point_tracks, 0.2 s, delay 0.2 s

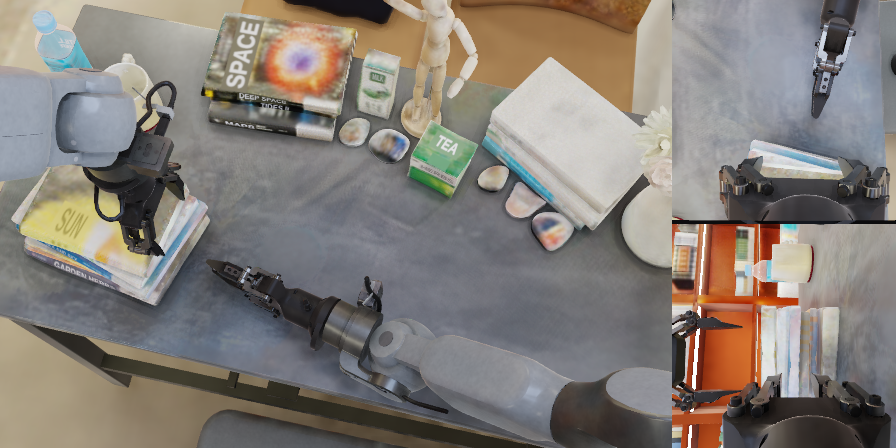R -175 65 1061, -89 -38 27, 11 39 91, 35. L -229 2 1009, 13 39 91, -24 90 -35, 86. Camera 1077, 0 -38 -92
0: (287.6, 301.5, 1.028)
1: (211.5, 261.8, 1.036)
2: (221.3, 274.5, 1.086)
10: (138.8, 188.2, 0.899)
11: (159.0, 260.9, 0.990)
12: (183.4, 191.7, 1.028)

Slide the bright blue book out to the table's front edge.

0: (279.7, 300.3, 1.035)
1: (204.8, 260.3, 1.042)
2: (213.0, 272.6, 1.088)
10: (144.0, 196.7, 0.896)
11: (159.4, 269.5, 0.986)
12: (187.8, 200.9, 1.024)
